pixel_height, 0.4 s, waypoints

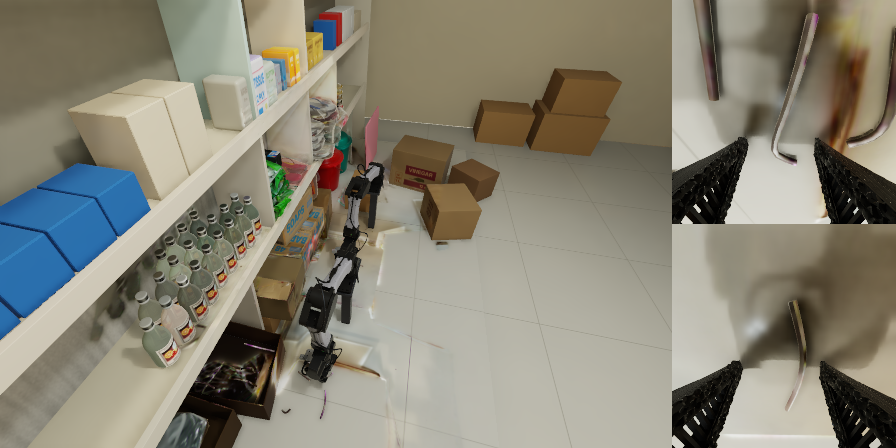R 80 1355 1278, 0 100 0, 24 0 97, 84. L -46 1356 646, 3 100 0, 41 -1 91, 71. Camera 1370, 0 64 77, 100 0 0

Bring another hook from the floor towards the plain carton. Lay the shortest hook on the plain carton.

R350263015501500499501 L325373012501500502501
